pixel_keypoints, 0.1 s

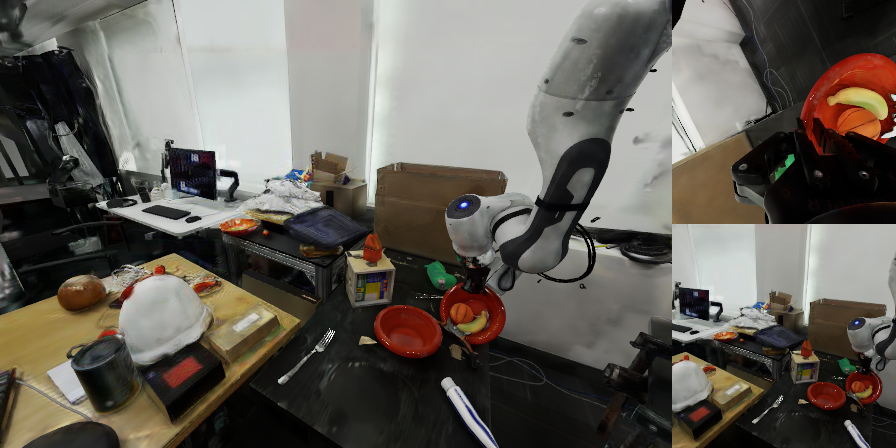R 438 190 724, 49 67 56, -73 67 -16, 18. Camera 565, 1 -93 -36

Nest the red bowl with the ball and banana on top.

R642558498651590495646598498
